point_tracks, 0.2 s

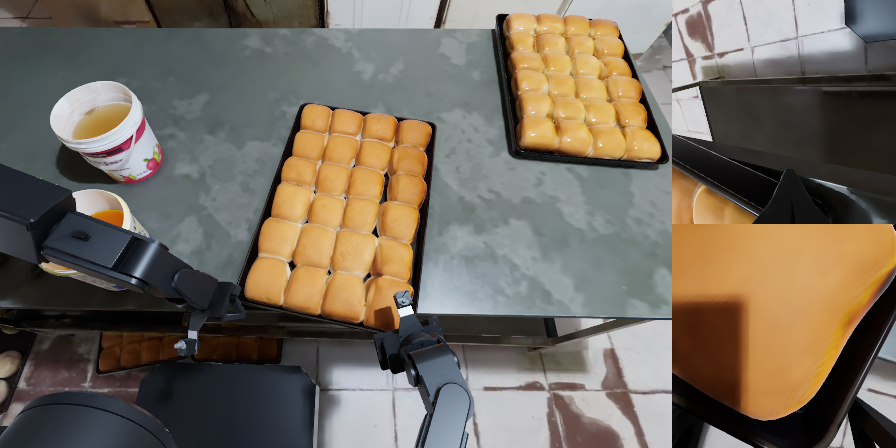R 131 222 706, -10 1 100, 96 -25 10, 80. L -197 184 720, 50 51 70, -84 8 53, 0. Camera 754, -1 -46 -89
0: (421.2, 355.3, 0.586)
1: (377.2, 340.9, 0.701)
2: (424.3, 327.2, 0.711)
10: (195.0, 291.6, 0.636)
11: (237.0, 313.1, 0.726)
12: (243.7, 313.7, 0.715)

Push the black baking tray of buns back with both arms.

0: (406.7, 343.0, 0.594)
1: (364.8, 328.5, 0.708)
2: (411.2, 315.3, 0.719)
10: (189.4, 281.7, 0.646)
11: (231.0, 301.3, 0.740)
12: (237.7, 301.7, 0.730)
